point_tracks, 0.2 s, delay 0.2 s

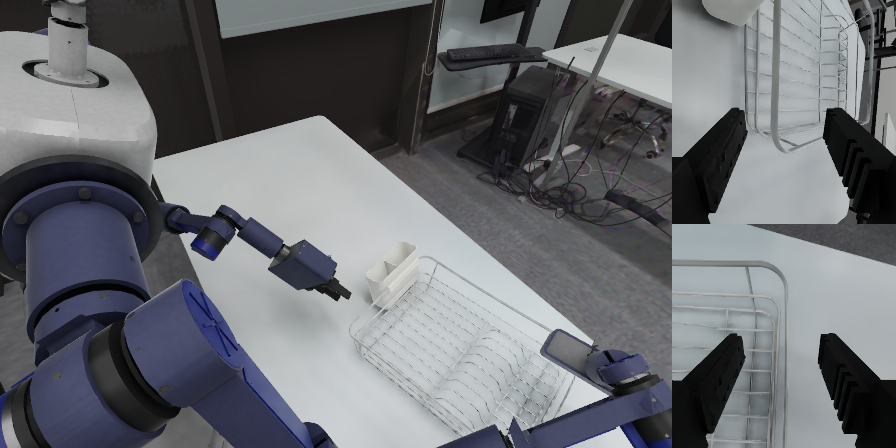R 447 260 724, 37 31 88, 76 44 -48, 37. L 8 150 857, 76 59 27, 49 -25 -84, 38. Camera 822, 0 -74 -67
0: (596.6, 368.4, 0.619)
1: (567.0, 358.6, 0.737)
2: (600.3, 378.1, 0.710)
10: (295.6, 262.9, 0.825)
11: (346.8, 292.8, 0.833)
12: (333.4, 295.6, 0.882)

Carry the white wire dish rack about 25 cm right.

0: (599.1, 368.7, 0.603)
1: (567.9, 358.0, 0.722)
2: (604.5, 379.1, 0.693)
10: (289.2, 257.8, 0.819)
11: (341.2, 288.0, 0.827)
12: (327.3, 291.1, 0.877)
